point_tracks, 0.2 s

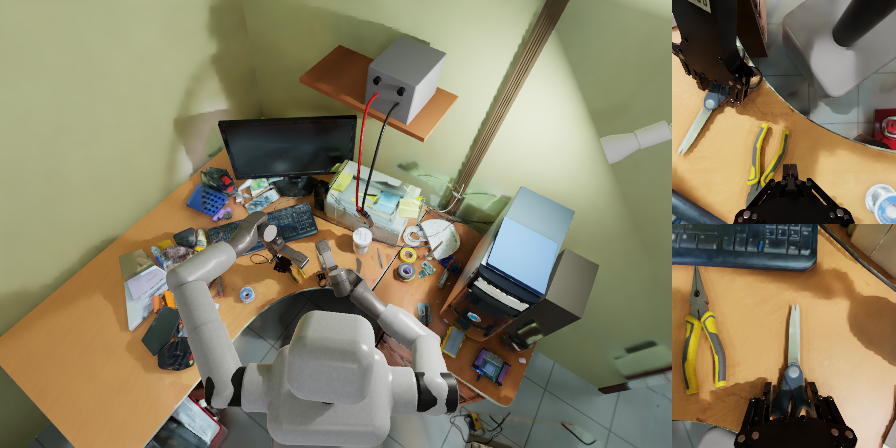R -43 190 1457, -25 -2 97, 92 -33 23, 44. L -183 181 1397, 23 66 72, -57 69 -45, 0. Camera 1356, 2 -53 -85
0: (332.5, 275.4, 1.340)
1: (318.2, 273.6, 1.449)
2: (332.7, 268.1, 1.464)
10: (278.2, 252.0, 1.311)
11: (287.1, 272.6, 1.392)
12: (290.4, 268.7, 1.401)

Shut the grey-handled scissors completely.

0: (332.5, 275.4, 1.341)
1: (319.9, 272.9, 1.451)
2: (331.0, 268.7, 1.462)
10: (278.2, 252.1, 1.311)
11: (287.1, 272.6, 1.393)
12: (290.4, 268.8, 1.402)
